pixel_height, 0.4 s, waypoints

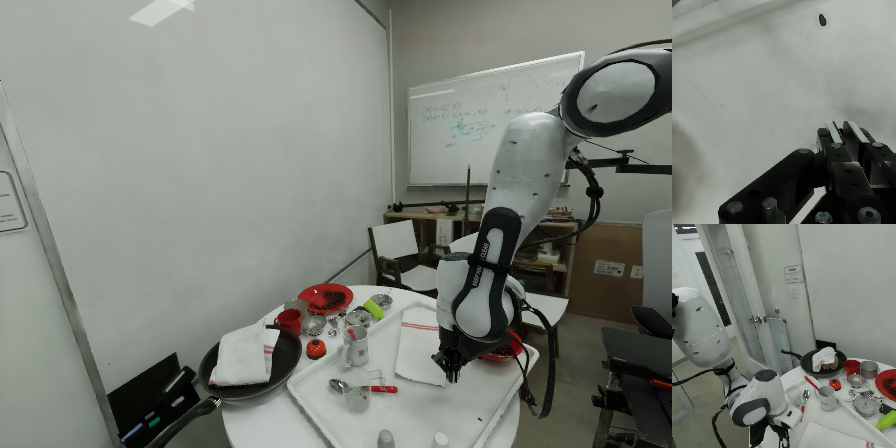R 270 585 590, 1 100 0, -92 1 -38, 6. Camera 647, -2 25 97, 100 6 0

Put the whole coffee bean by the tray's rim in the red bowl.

R467350103500500501494
